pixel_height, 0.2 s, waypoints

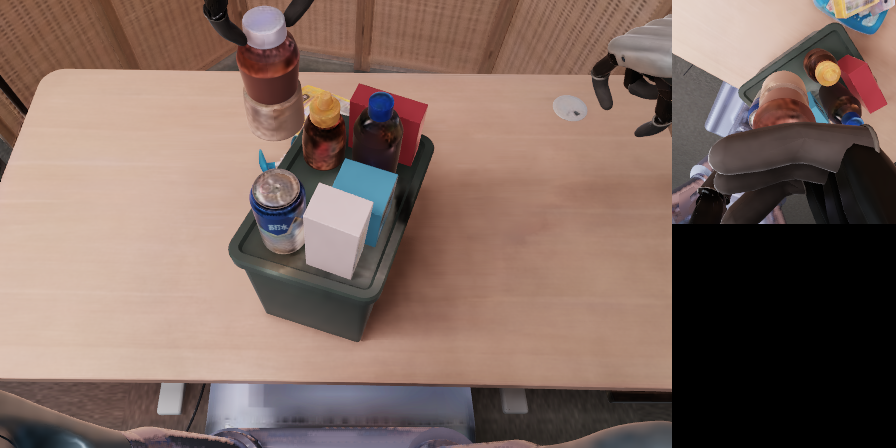R 333 450 392, -8 98 -19, -47 13 87, 40, tips -28 92 114, -46 129 133, -46 75 91, -54 66 71, -70 67 55. L -68 328 394, 6 99 -12, 86 1 51, 40, tips -4 91 121, 12 128 140, 18 75 88, 38 80 89, 57 85 83. Camera 860, 0 87 48, 100 0 0

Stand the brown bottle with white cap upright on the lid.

R625116410500500500503t500500500i500499500 L288029537501504500460t500500500i500500500r500500500l500500500
